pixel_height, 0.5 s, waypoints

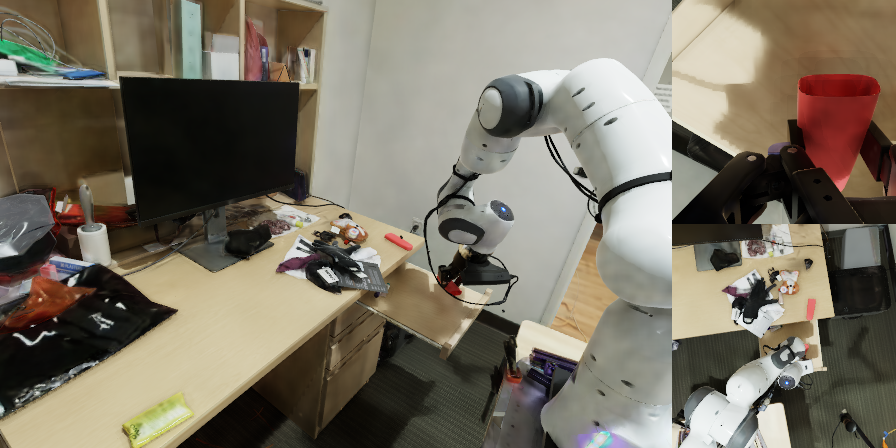R 433 625 989, -6 92 38, -98 2 -19, 40. Camera 603, 4 42 91, 99 -11 0

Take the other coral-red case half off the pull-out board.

R453282000498501501460
